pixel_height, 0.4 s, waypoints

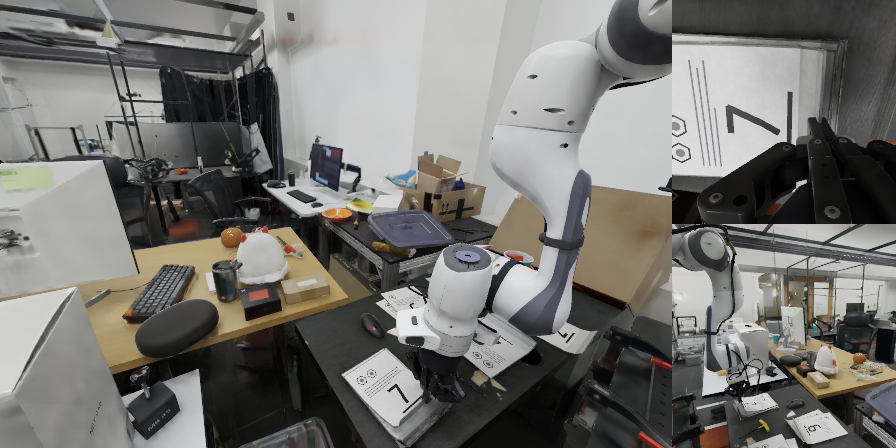R 192 541 398, -4 100 6, 59 7 -80, 2. Camera 615, 0 36 93, 100 0 0

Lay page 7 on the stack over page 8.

R423404048501502501498
